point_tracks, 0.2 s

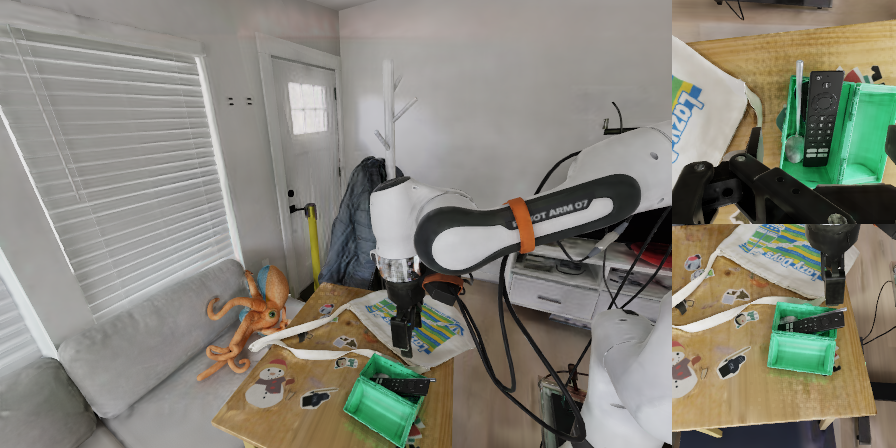R 161 248 579, 19 94 30, -46 35 -81, 88. Camera 615, -6 -94 -35
0: (406.1, 292.3, 0.544)
1: (417.9, 324.6, 0.623)
2: (405.9, 360.4, 0.536)

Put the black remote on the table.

0: (401.3, 293.3, 0.537)
1: (415.4, 326.9, 0.614)
2: (401.9, 362.9, 0.526)
